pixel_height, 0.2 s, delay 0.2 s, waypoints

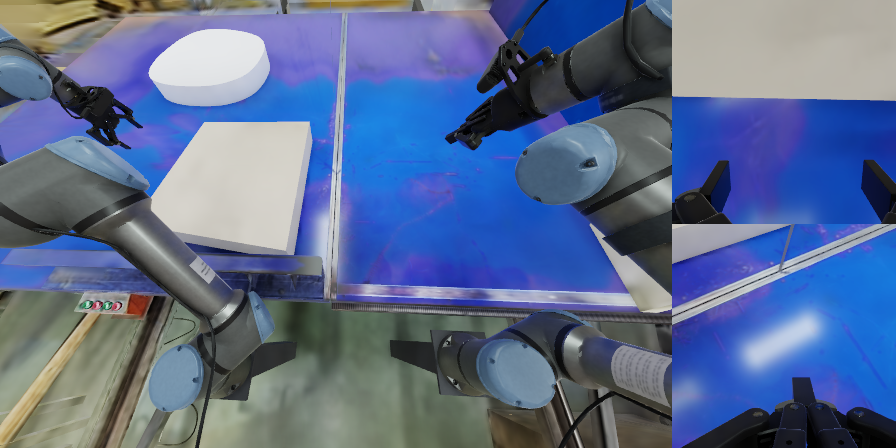R 262 351 410, -33 84 42, 54 -20 82, 0. L -732 506 626, 18 98 12, -16 15 -98, 87. Camera 749, -2 88 47, 100 3 0

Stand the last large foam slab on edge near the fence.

R393147338500489497500 L135138243500499499501
